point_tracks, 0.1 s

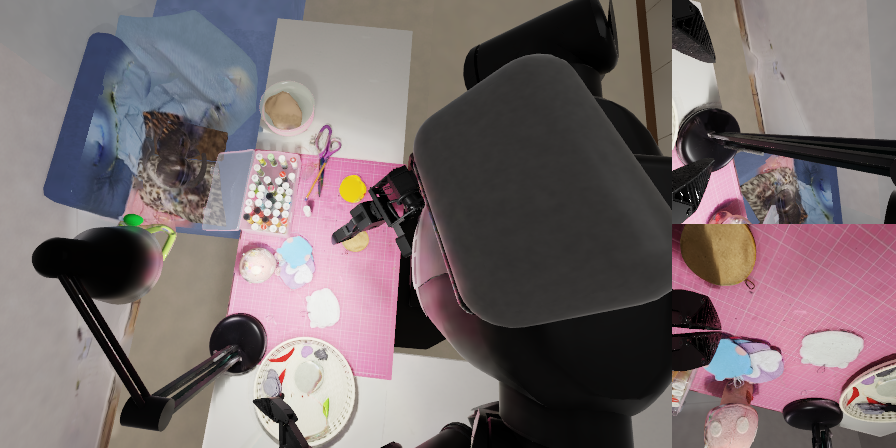R -2 46 825, -59 48 65, -67 15 -72, 0. L -176 374 583, -76 -18 62, 36 -92 18, 92. Camera 882, 0 -19 -98
0: (364.8, 219.2, 0.747)
1: (337.9, 240.8, 0.832)
2: (332.8, 242.2, 0.818)
10: (283.8, 467.3, 0.509)
11: (253.7, 394.1, 0.593)
12: (228.8, 456.2, 0.573)

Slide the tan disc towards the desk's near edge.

0: (365.1, 221.9, 0.751)
1: (338.3, 242.8, 0.837)
2: (333.2, 244.5, 0.822)
